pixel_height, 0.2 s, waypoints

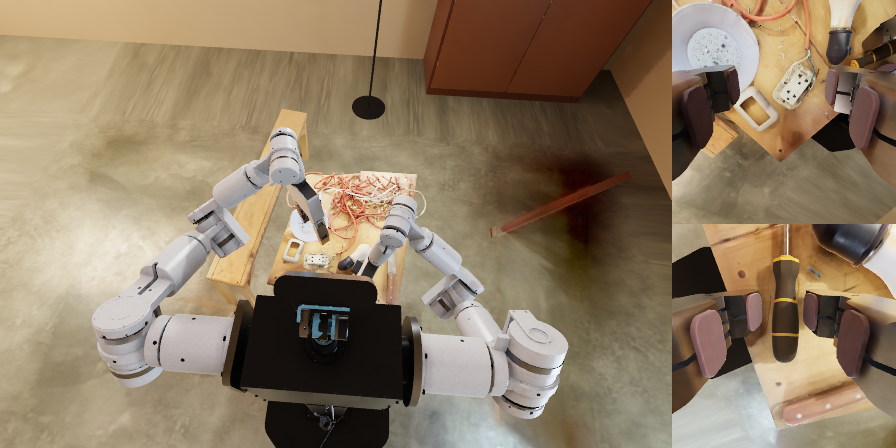R 86 1255 471, -15 98 9, 50 0 86, 54. L -58 1108 620, 14 99 -1, 54 -8 -84, 101. Camera 1273, 1 86 50, 100 -1 0

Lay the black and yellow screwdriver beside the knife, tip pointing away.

R355285017500500500497 L315230165500500500499
